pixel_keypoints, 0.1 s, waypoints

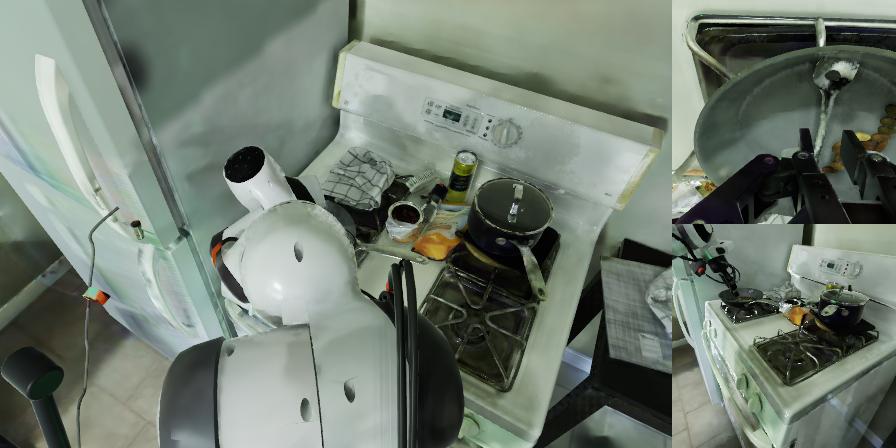R -71 30 970, 20 36 91, -84 -41 35, 28. Camera 853, 0 -65 -76

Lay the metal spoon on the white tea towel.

R456497538481533533462518534
